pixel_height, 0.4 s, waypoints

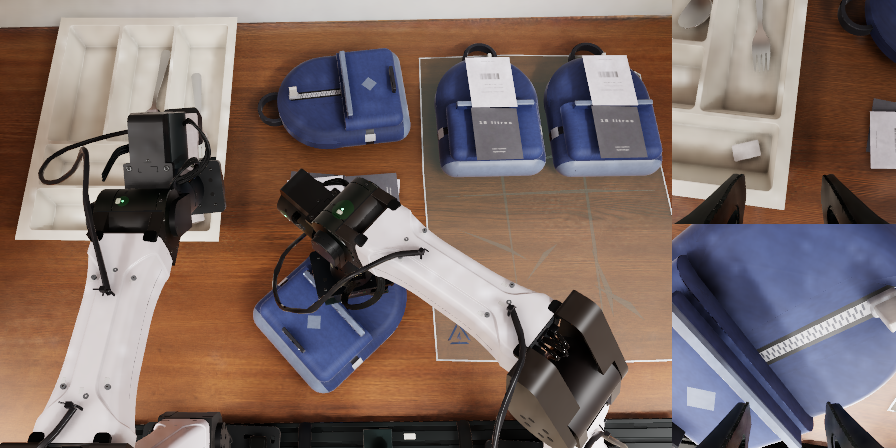R 8 781 169, -2 99 -10, 98 4 21, 37. L -207 707 309, -6 84 53, 99 1 10, 37. Camera 896, -2 95 32, 100 2 0

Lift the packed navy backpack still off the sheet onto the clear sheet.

R337289138510460502501 L192174195503498500501
